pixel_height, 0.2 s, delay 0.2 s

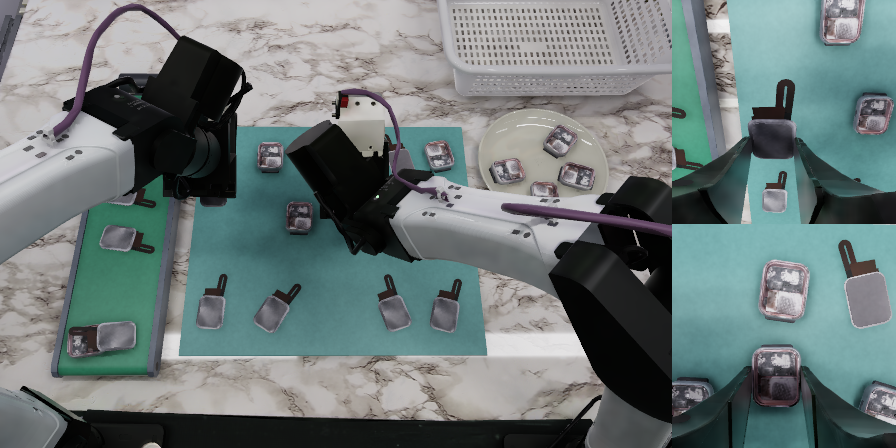R 28 670 344, -2 69 73, 100 -1 4, 38. L -154 613 322, 0 89 46, 100 1 -1, 34. Camera 704, 1 92 40, 100 -1 0

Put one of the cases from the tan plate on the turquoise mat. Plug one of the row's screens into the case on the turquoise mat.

R352190026504505499490 L212183091500500500489
